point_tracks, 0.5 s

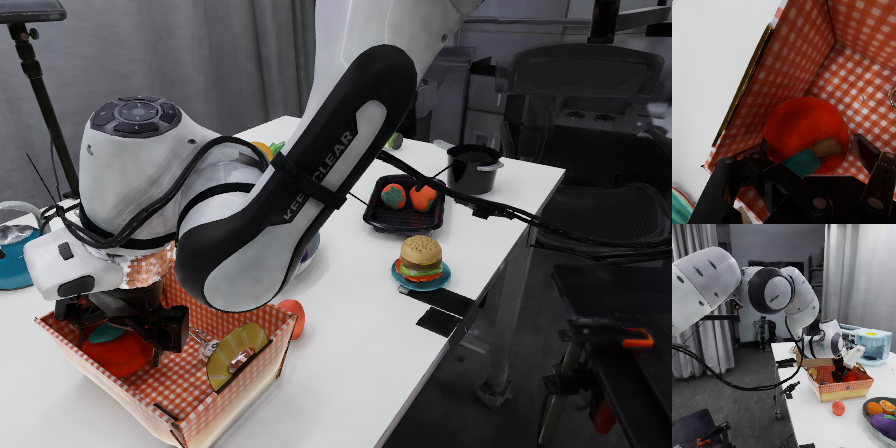R -272 162 586, -31 74 60, 94 31 12, 88. Camera 458, -3 -87 -49
0: (126.3, 289.3, 0.515)
1: (79.4, 339.2, 0.580)
2: (164.2, 362.3, 0.593)

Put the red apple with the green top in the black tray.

0: (125.8, 289.6, 0.514)
1: (95.0, 344.7, 0.580)
2: (145.8, 358.5, 0.589)
